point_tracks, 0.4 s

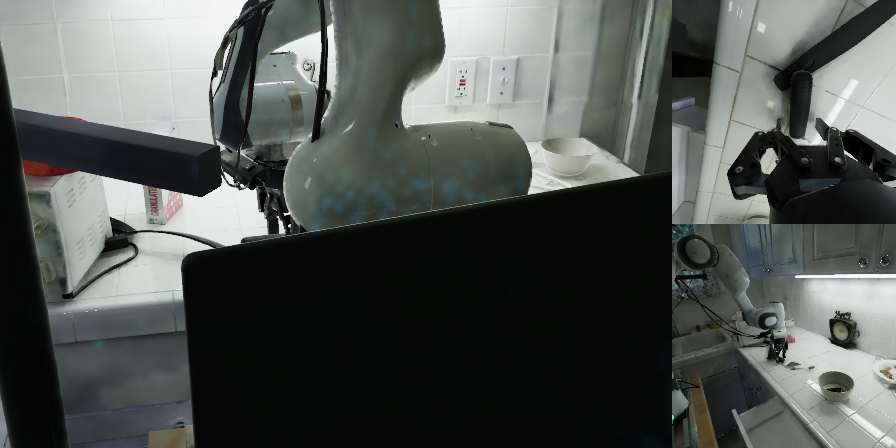R -98 30 1418, 0 91 42, -55 -35 76, 60. Camera 648, 0 -90 -43
0: (280.1, 179.2, 1.368)
1: (293.6, 248.8, 1.388)
2: (271.6, 232.8, 1.448)

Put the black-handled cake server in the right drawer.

0: (280.3, 178.4, 1.365)
1: (293.9, 248.2, 1.386)
2: (271.8, 232.2, 1.446)
